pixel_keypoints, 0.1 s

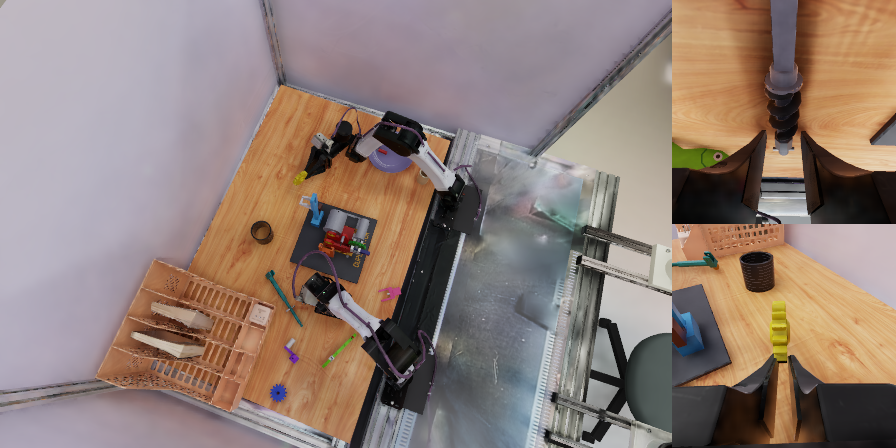R -103 -176 1408, -73 65 -23, -68 -70 22, 12. L 25 280 1311, 1 30 95, 27 -92 29, 31. Camera 1349, 0 -30 -95

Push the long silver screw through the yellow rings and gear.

R496396500473429501469424499 L508620500509622497507631503
